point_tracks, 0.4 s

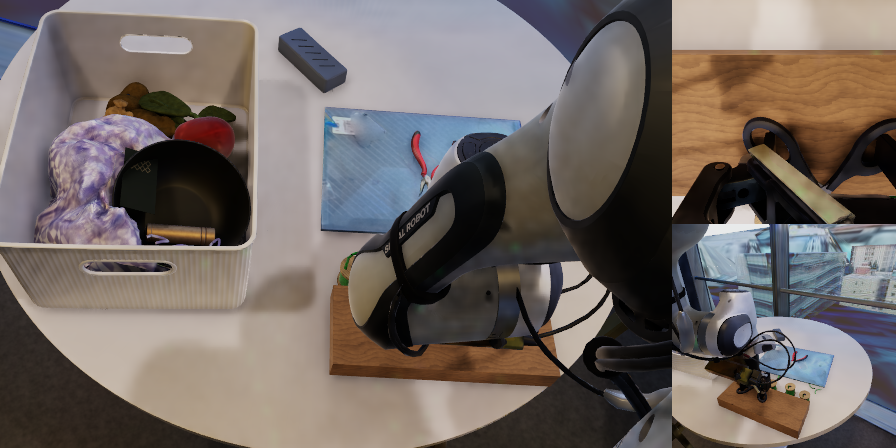R 97 123 908, -13 53 84, -99 -8 -10, 71. Camera 847, 13 -55 -83
0: (434.9, 276.1, 0.808)
1: (447.1, 322.6, 0.913)
2: (376.9, 317.6, 0.904)

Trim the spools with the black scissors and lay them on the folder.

0: (435.7, 273.1, 0.791)
1: (448.0, 322.3, 0.895)
2: (376.1, 317.0, 0.886)
